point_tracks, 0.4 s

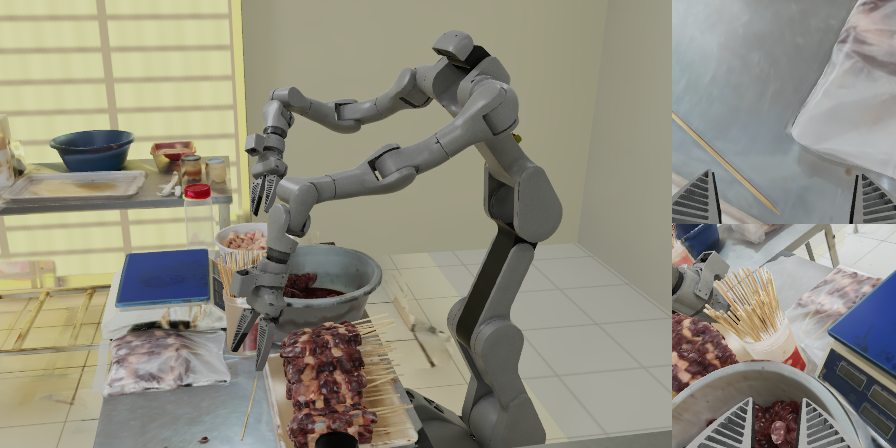R -207 -41 1917, -9 85 -51, -84 21 51, 32. L -208 310 1622, -29 95 11, -62 -27 74, 98. Camera 905, 0 -94 -34
0: (267.5, 173.7, 1.978)
1: (268.5, 207.0, 1.904)
2: (254.0, 211.2, 1.930)
10: (261.7, 308.3, 1.609)
11: (234.7, 346.2, 1.665)
12: (261.0, 367.0, 1.578)

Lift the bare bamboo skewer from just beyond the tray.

0: (267.5, 173.8, 1.978)
1: (268.7, 207.1, 1.904)
2: (253.9, 211.3, 1.930)
10: (261.3, 311.9, 1.611)
11: (235.0, 349.5, 1.670)
12: (261.3, 370.6, 1.582)
